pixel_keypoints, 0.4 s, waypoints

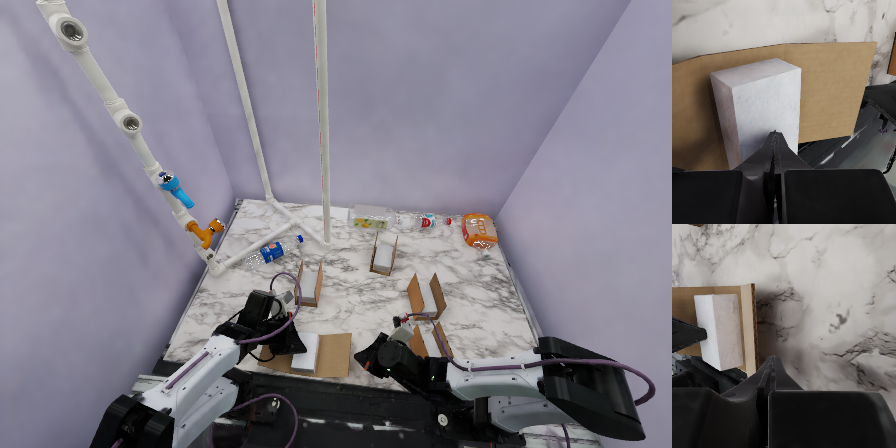R 65 363 758, -51 -6 86, 70 55 46, 0. L -95 348 772, 64 31 71, 76 -40 -51, 0. Camera 851, 2 -69 -73

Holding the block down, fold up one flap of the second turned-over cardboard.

R549734514519696513524700512 L431687504467685507462687506
